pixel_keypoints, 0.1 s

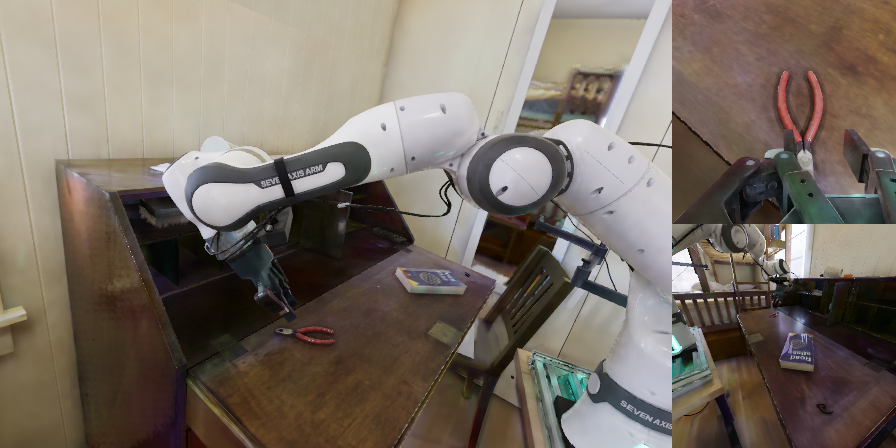R -92 172 662, 51 79 34, 7 35 -93, 41. Camera 448, 16 -93 -33

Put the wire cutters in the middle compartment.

R418561505454611511452640504
